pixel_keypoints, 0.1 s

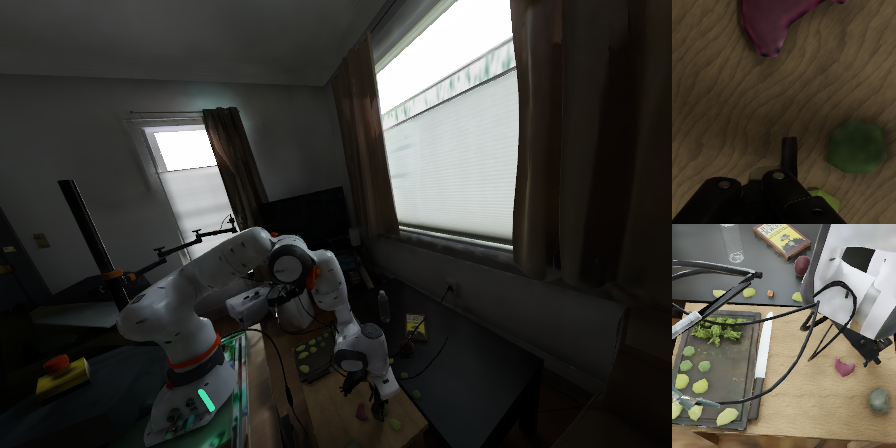R 173 680 691, 16 96 21, 47 -27 84, 53. Camera 885, -18 -96 -22

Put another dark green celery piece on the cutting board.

R544739501545791509550764495
